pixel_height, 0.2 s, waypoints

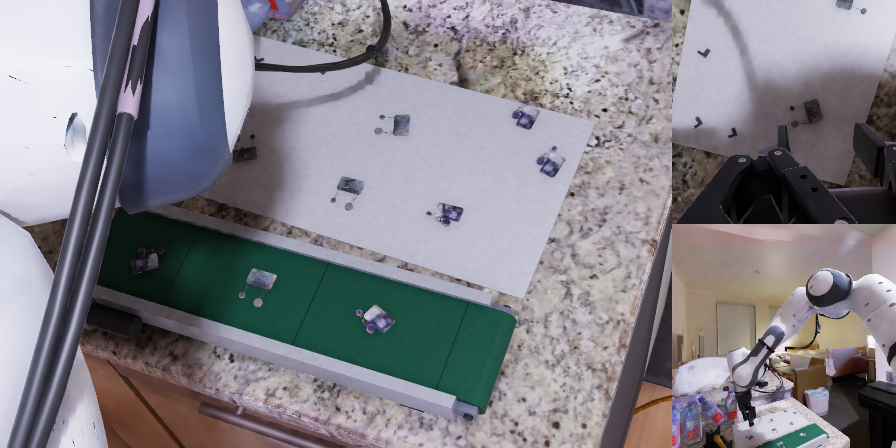R -240 781 629, 17 99 0, -15 2 -99, 52. Camera 863, -14 84 52, 99 16 0

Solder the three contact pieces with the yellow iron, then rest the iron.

R198091098497474490501
